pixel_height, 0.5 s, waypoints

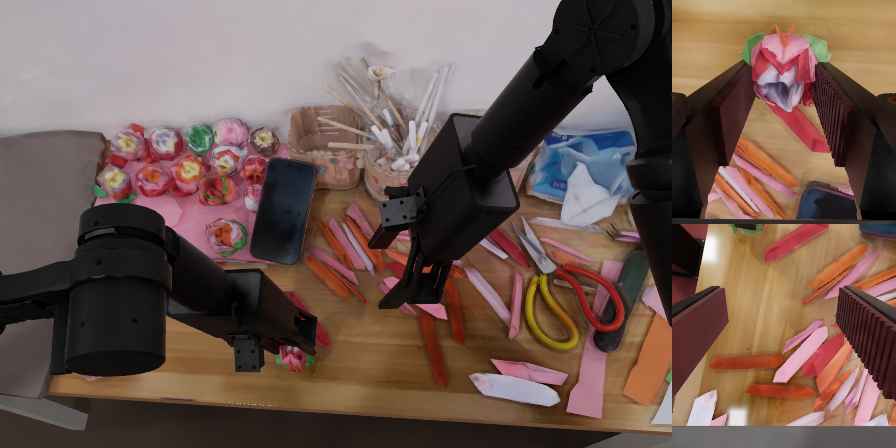R 7 602 251, -38 92 -6, -13 1 99, 66. L -111 697 198, 19 98 5, -98 18 7, 35. Camera 761, -7 88 46, 100 8 0

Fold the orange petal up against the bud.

R385273158500500500503 L291347060522533515499
